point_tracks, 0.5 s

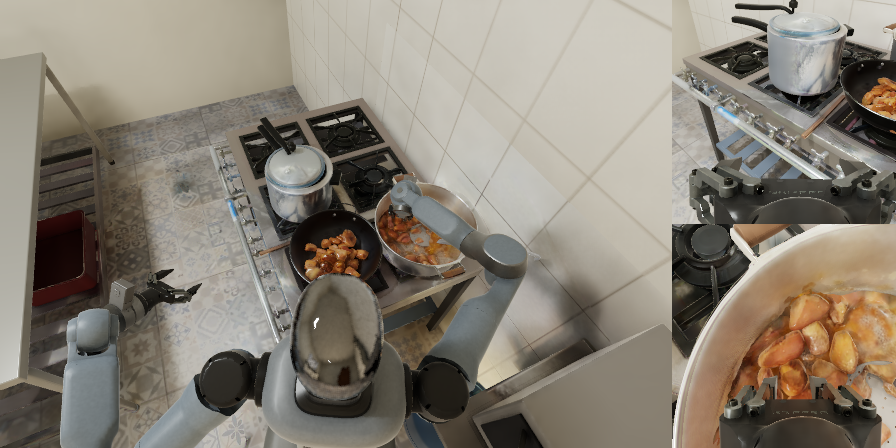R 245 -22 1380, 9 23 97, 96 24 -15, 35. L -445 158 1061, 34 -27 90, 90 37 -23, 103. Camera 1210, 2 -57 -82
0: (401.6, 210.3, 1.264)
1: (392.0, 216.8, 1.384)
2: (405.8, 220.2, 1.376)
10: (155.7, 294.7, 0.954)
11: (204.5, 285.0, 1.047)
12: (171.6, 268.3, 1.076)

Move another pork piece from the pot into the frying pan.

0: (401.5, 211.6, 1.284)
1: (392.1, 218.0, 1.404)
2: (405.7, 221.4, 1.396)
